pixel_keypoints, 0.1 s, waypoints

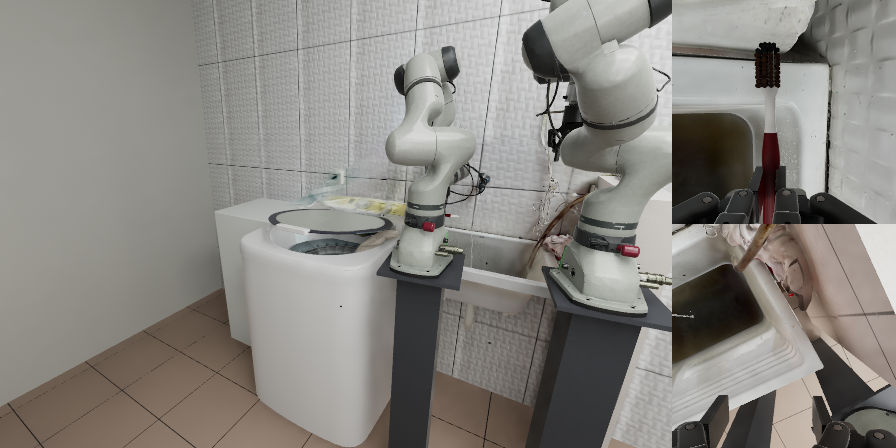R 751 -207 1008, 1 95 30, 54 25 -80, 64. L 504 -49 1476, 24 75 61, 48 -64 60, 12. Camera 513, -1 -95 -31

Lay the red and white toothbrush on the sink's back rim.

R739347499718403496744406504 L609462525610490522609493528
